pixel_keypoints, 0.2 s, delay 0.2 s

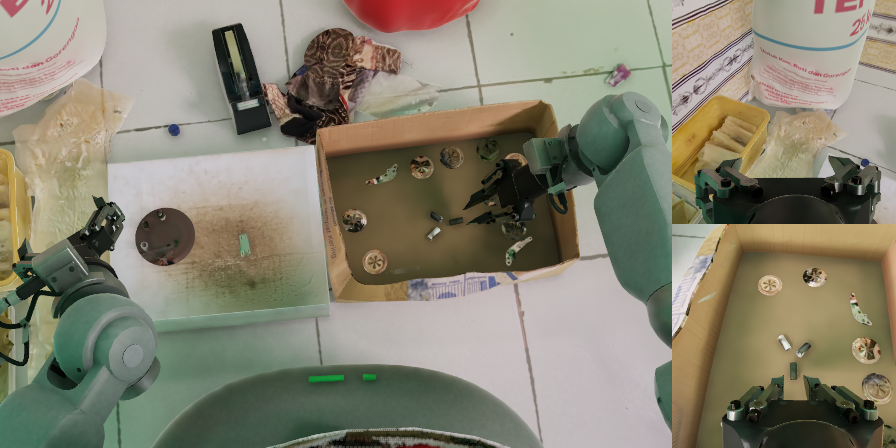R 202 -14 1258, -49 33 81, -22 -94 24, 22. L -349 -6 1060, -42 -41 81, 82 -55 14, 96. Camera 1253, 0 -26 -97

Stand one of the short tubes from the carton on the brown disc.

R681448505633507505626474504 L243556500268454500186532500
